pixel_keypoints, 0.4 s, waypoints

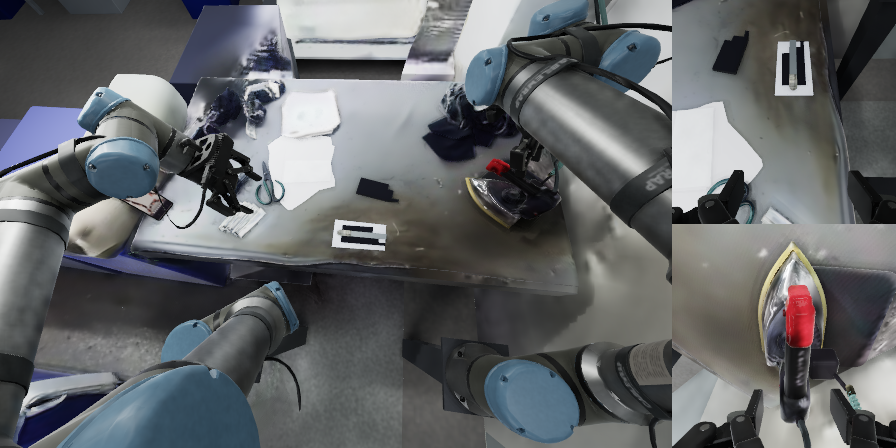R 470 -142 630, 36 61 70, 72 -67 21, 60. L -198 -69 634, 56 36 75, -11 93 -36, 87. Camera 752, -7 -36 -93

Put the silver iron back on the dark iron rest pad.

R682348398661439408686399417 L376421500415490498425428502
